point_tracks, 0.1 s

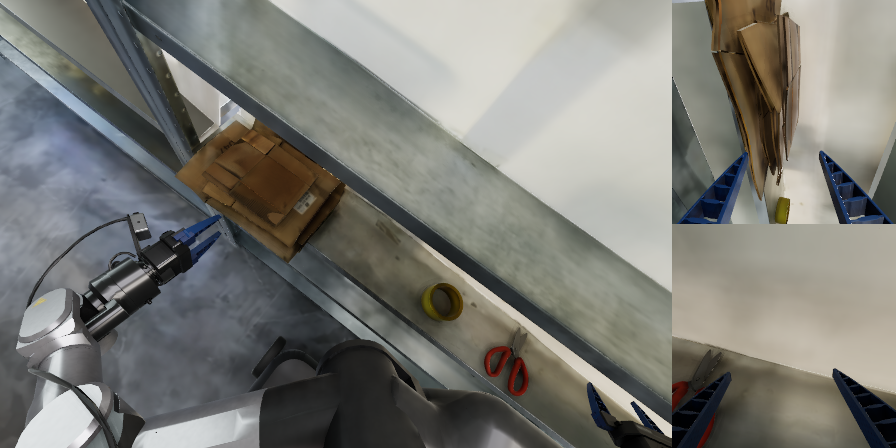R 605 381 637, 20 -46 87, 92 40 0, 101. L -260 10 632, 58 -57 58, 33 -49 -81, 69. Camera 735, 18 -35 -92
0: (654.7, 462.9, 0.533)
1: (588.1, 387.7, 0.637)
2: (638.8, 409.7, 0.637)
10: (164.9, 264.7, 0.562)
11: (215.6, 217.9, 0.596)
12: (215.9, 237.9, 0.668)

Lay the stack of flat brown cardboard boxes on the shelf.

10: (174.6, 261.8, 0.583)
11: (222.3, 220.0, 0.629)
12: (222.5, 232.2, 0.675)
